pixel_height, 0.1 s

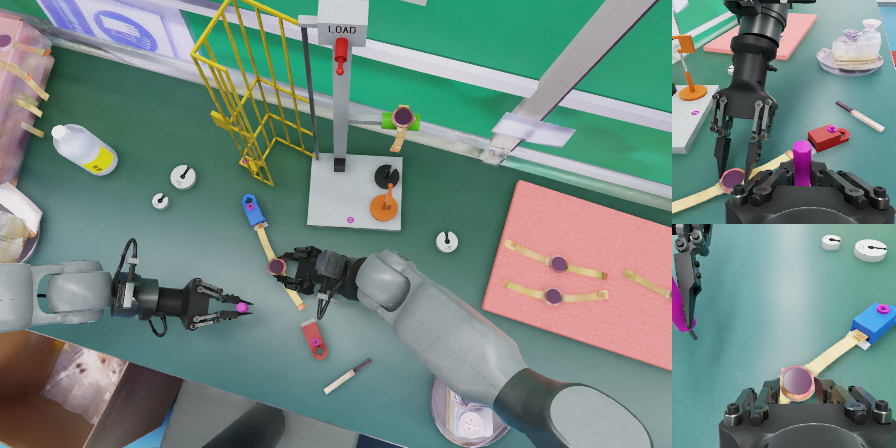R -120 978 145, -67 73 17, 24 0 97, 37. L -168 905 56, 85 53 -4, -5 0 -100, 17. Camera 997, 0 97 24, 100 0 0

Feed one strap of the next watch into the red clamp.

R282269019500504500463 L251320092500503500483
